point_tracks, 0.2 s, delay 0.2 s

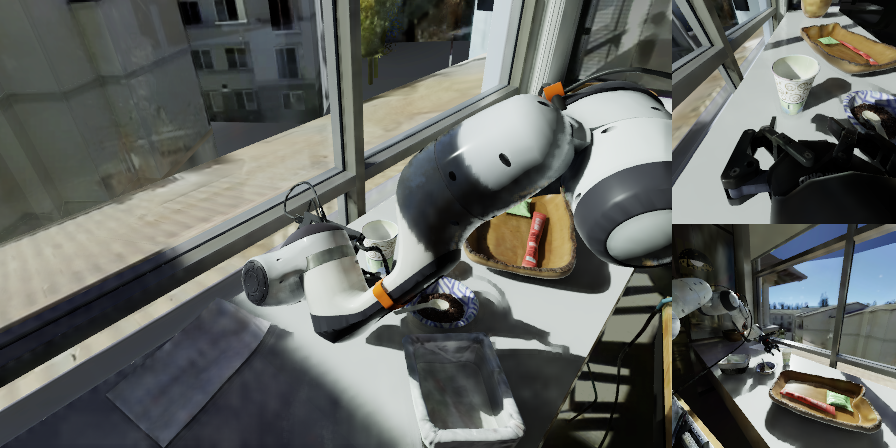R 59 101 877, 53 4 84, 79 33 -51, 88. Camera 645, -7 -82 -56
0: (333.4, 272.0, 0.776)
1: (342.9, 259.4, 0.905)
2: (382.2, 277.9, 0.849)

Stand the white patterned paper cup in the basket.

0: (334.8, 276.2, 0.795)
1: (343.2, 263.4, 0.925)
2: (382.5, 279.4, 0.870)
